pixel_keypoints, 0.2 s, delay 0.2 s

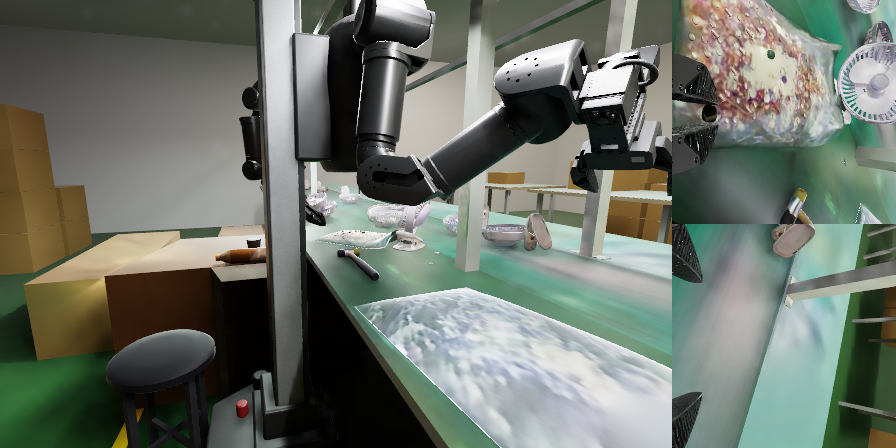R 526 -52 581, 65 48 60, 62 13 -77, 92. L -51 -4 1179, 74 61 -29, -48 17 -86, 15. Camera 264, -1 -98 -18

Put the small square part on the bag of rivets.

L491474515513504517516502508
